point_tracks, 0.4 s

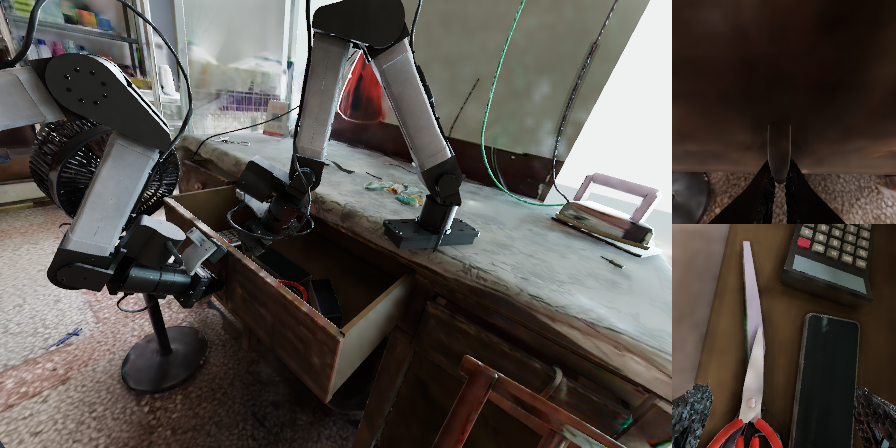R -180 44 656, -50 51 70, 56 -42 71, 88. L -261 134 599, 44 28 85, 76 39 -52, 9. Camera 498, 15 -88 -44
0: (279.2, 215.6, 0.573)
1: (243.8, 253.3, 0.618)
2: (277.5, 232.2, 0.695)
10: (164.5, 278.8, 0.496)
11: (221.2, 288.2, 0.591)
12: (214.2, 281.6, 0.606)

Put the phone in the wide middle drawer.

0: (278.5, 177.8, 0.560)
1: (244.1, 218.9, 0.610)
2: (282.0, 204.1, 0.682)
10: (164.7, 278.7, 0.497)
11: (220.2, 287.1, 0.594)
12: (215.3, 282.6, 0.604)
